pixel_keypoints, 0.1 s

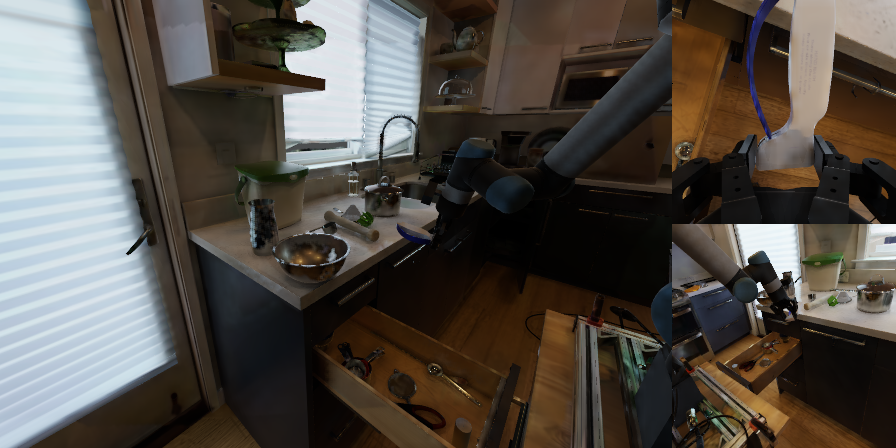R 301 47 815, -11 77 62, 43 -53 73, 43. Camera 367, 1 -94 -34

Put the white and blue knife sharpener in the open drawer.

R613481499598532517599525481
